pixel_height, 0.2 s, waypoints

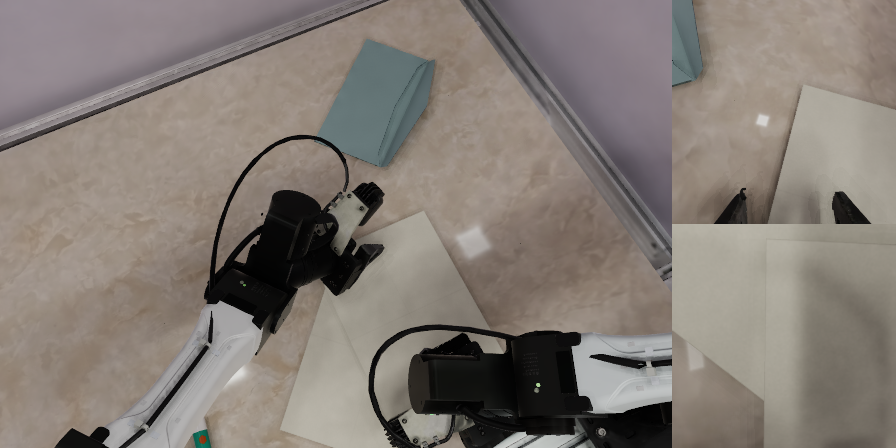R 156 744 50, -16 99 0, -46 -8 88, 82. L 49 740 265, 67 59 46, 63 -13 -77, 49. Camera 766, 1 93 36, 100 -1 0

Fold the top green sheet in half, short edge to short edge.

R448397010501501501499 L364245009499501500499
